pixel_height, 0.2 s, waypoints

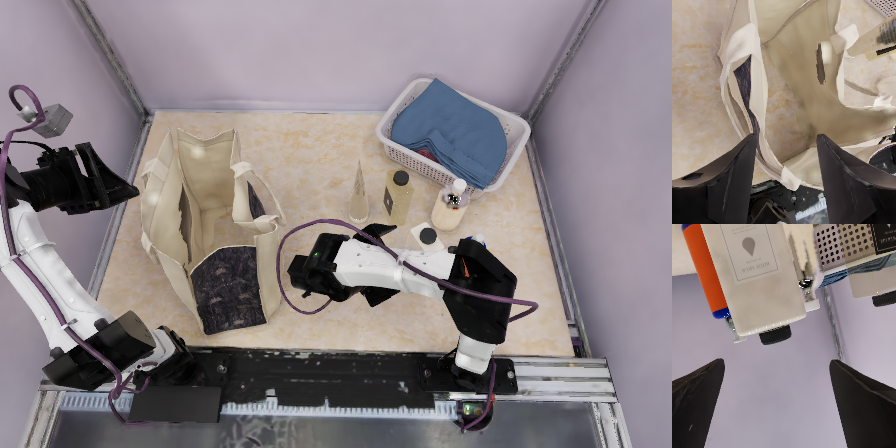R 122 774 368, 55 62 56, -51 -28 82, 87. L -373 594 396, 38 59 71, 90 -40 -16, 48. Camera 965, -1 88 48, 100 1 0

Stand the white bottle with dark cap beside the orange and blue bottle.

R401247202505501506501 L120190371500499501499
